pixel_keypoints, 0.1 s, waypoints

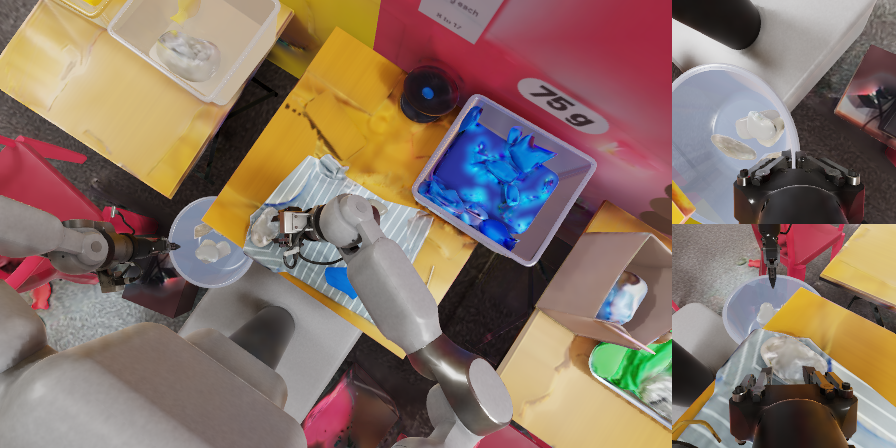R -151 15 953, -58 8 81, -5 -100 6, 40. L -422 61 1054, 27 4 96, -95 15 26, 4. Camera 972, 0 -6 -100

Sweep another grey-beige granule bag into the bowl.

R455507501432533501432491502 L310534500340534499345533501
